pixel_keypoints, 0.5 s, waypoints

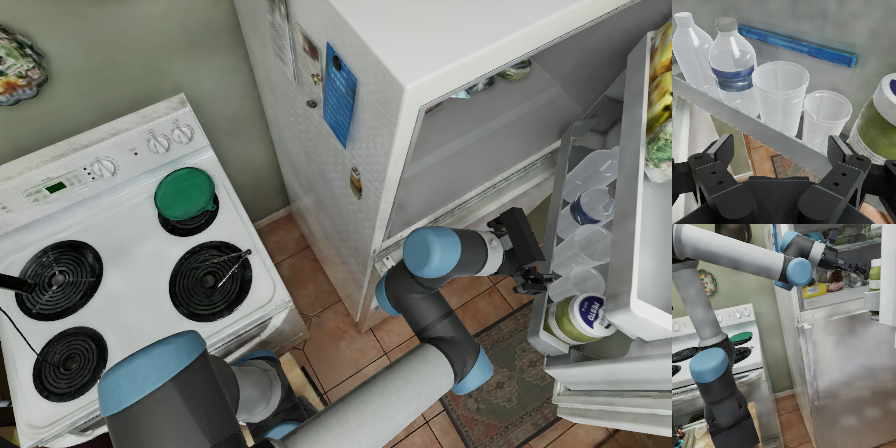R 378 58 684, 86 6 51, 18 89 -42, 83. Camera 1058, 0 -41 -91

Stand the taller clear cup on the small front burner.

R681537545719489504745567504
